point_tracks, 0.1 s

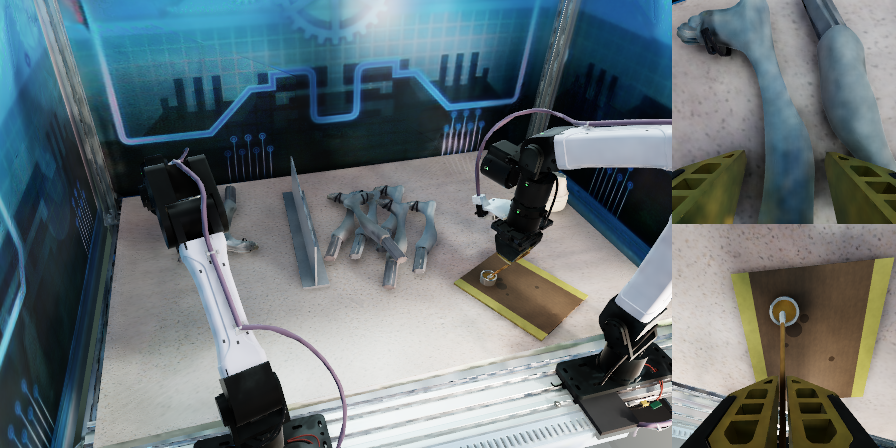R 339 66 1003, -3 78 62, 79 -36 49, 3. L -322 7 1210, 12 26 96, 98 10 -15, 56. Camera 751, 1 -80 -60
0: (527.8, 208.3, 0.928)
1: (507.8, 260.3, 0.997)
2: (515.2, 255.6, 1.008)
10: (177.0, 212.3, 1.095)
11: (213.7, 228.6, 1.205)
12: (182.7, 225.3, 1.216)

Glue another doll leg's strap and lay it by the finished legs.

0: (526.6, 208.5, 0.932)
1: (507.1, 260.1, 1.002)
2: (513.6, 256.2, 1.012)
10: (177.5, 212.3, 1.096)
11: (214.0, 228.6, 1.205)
12: (182.8, 225.4, 1.216)
